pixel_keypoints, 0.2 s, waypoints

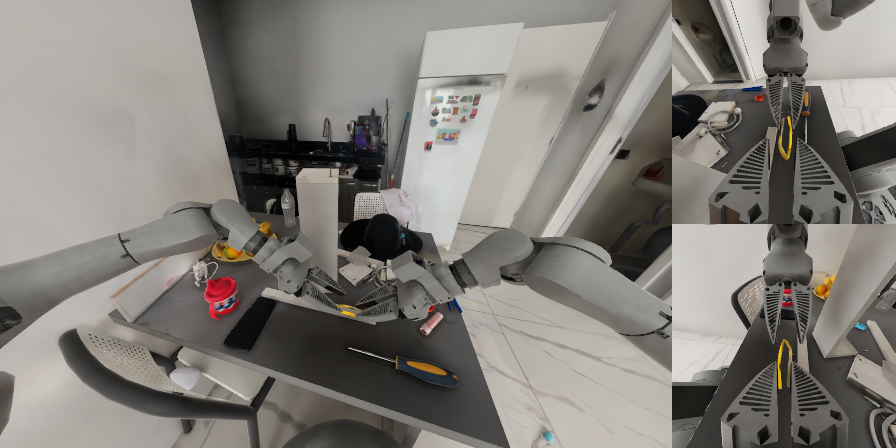R 66 223 497, -74 50 46, 17 -52 84, 22. L 5 201 505, 75 62 24, -18 53 -83, 45. Base. Camera 524, 0 -89 -46

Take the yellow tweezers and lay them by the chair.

R567606500525634518526623482 L472584506505641498509604510 B500500500
